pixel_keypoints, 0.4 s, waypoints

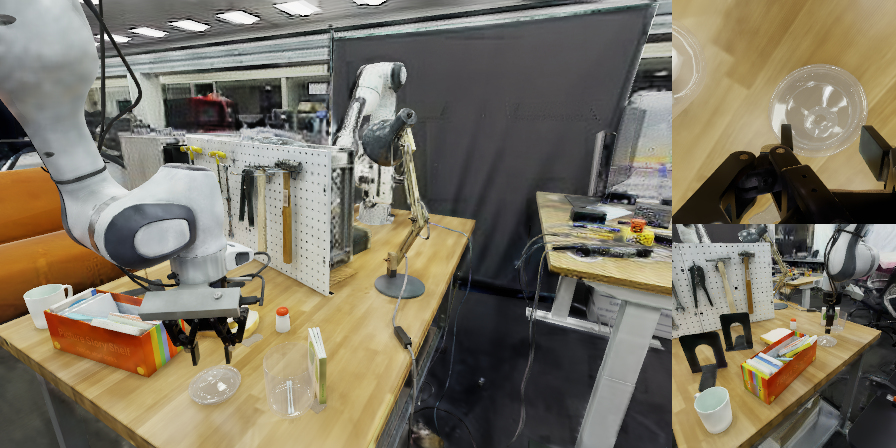R -224 241 600, -1 95 31, -99 2 -10, 52. Camera 486, 1 -95 -30

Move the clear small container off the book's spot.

R371640521400722520357726519
